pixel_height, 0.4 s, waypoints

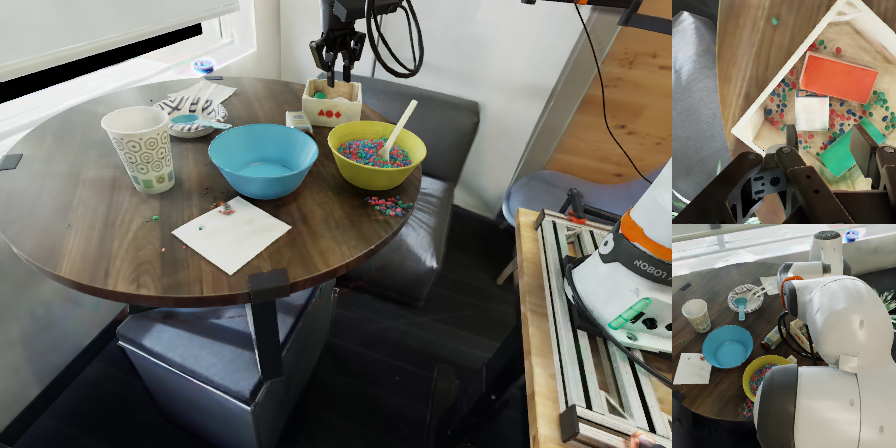R 32 278 838, 11 99 3, -79 10 -60, 43. Camera 359, 6 65 76, 100 -9 0

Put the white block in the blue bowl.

R340102027502502502499
